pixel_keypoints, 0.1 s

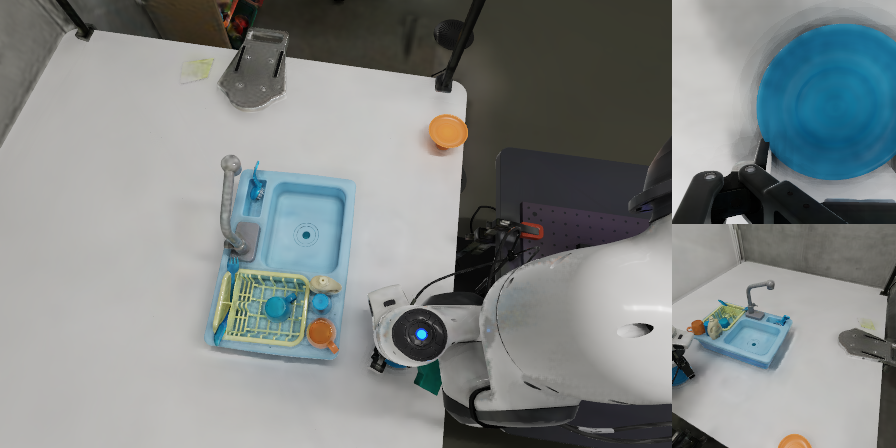R 110 253 788, 0 31 95, -47 84 -28, 87. Camera 829, 0 -32 -95

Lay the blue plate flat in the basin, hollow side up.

R557666500559637499539698502
